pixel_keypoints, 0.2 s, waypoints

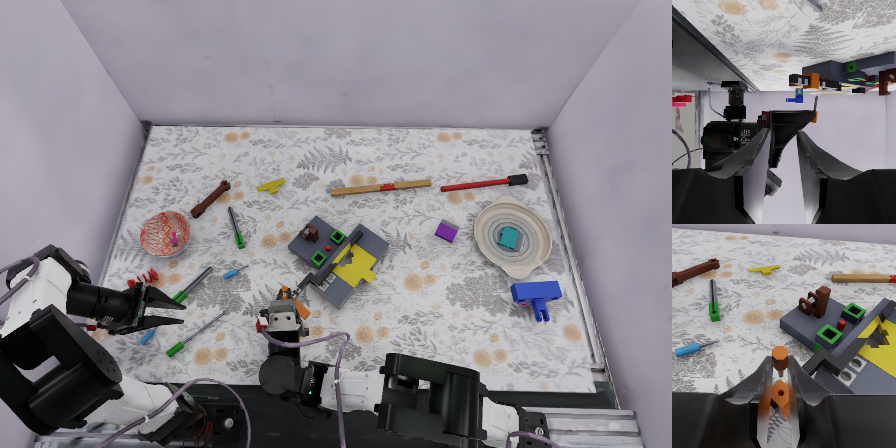R -104 141 811, -9 -88 46, 100 -10 1, 11. L -314 178 785, 64 36 68, 1 -89 46, 23. Camera 909, 0 -46 -89

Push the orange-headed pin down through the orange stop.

R452700503445609502455608503 L280614500344617502340653498
